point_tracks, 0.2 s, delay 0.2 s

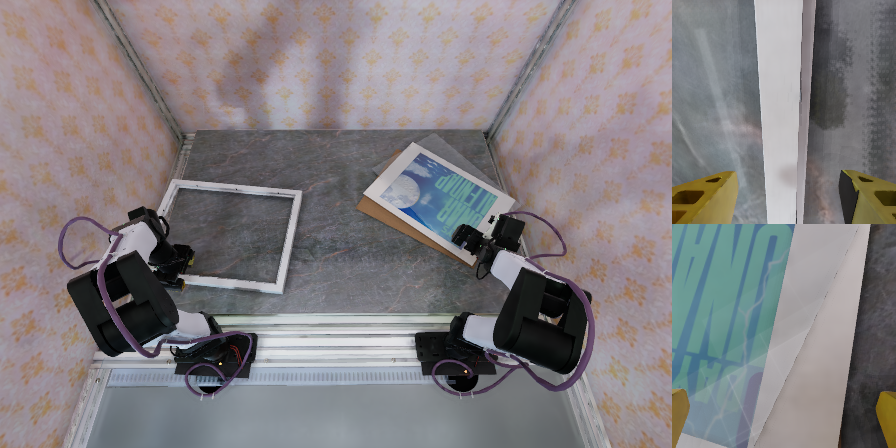R 412 57 907, 16 -12 98, 86 51 -7, 93. L -418 140 848, -3 51 86, 11 -86 50, 52. Camera 852, 0 -49 -87
0: (489.2, 251.9, 0.790)
1: (458.7, 233.6, 0.912)
2: (492.9, 253.2, 0.903)
10: (164.7, 256.8, 0.744)
11: (189.0, 262.8, 0.866)
12: (179.6, 287.3, 0.830)

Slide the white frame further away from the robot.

10: (167.3, 259.0, 0.756)
11: (190.7, 264.0, 0.878)
12: (181.5, 288.1, 0.843)
